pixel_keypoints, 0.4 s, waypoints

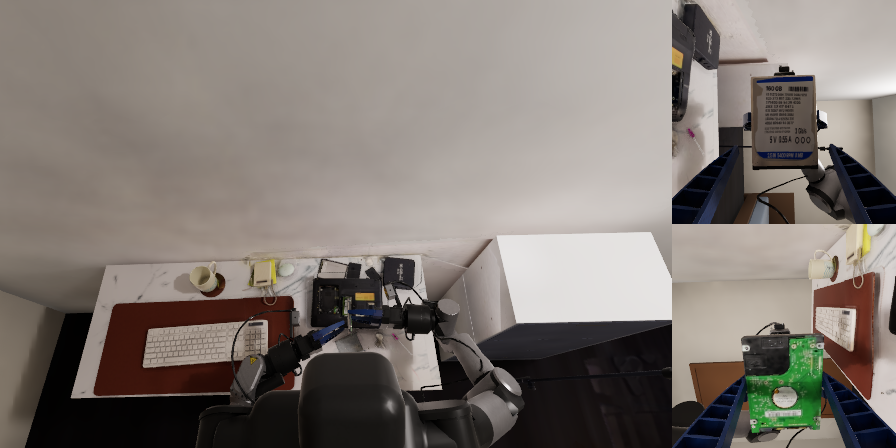R 50 285 1136, -100 -7 5, 2 46 89, 69. L 15 318 1120, 89 -41 19, -2 -45 -89, 86. Camera 1366, -2 -45 -89

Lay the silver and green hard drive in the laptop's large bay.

R555642500516633507516641494 L476682501511649504511659497
